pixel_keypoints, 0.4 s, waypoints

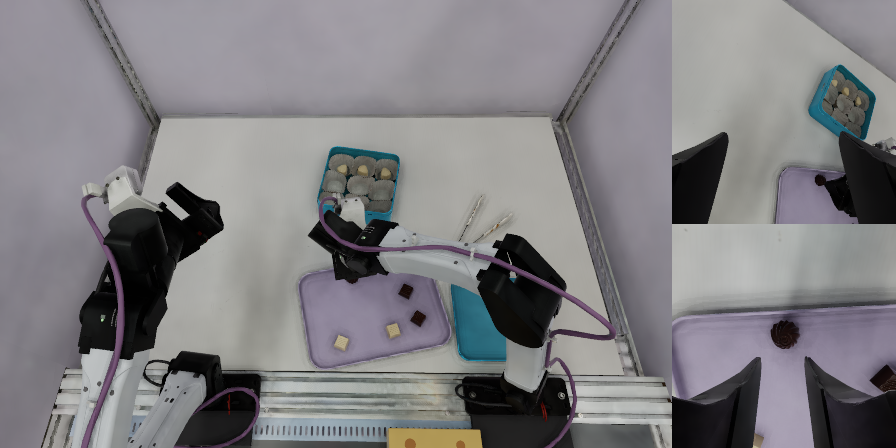R 34 95 979, -6 2 100, 99 -15 6, 34. L -245 -10 770, -7 -61 79, 84 -47 -29, 86. Camera 965, -3 -50 -86

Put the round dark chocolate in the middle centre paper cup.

R522573501506569501527564500 L342563500
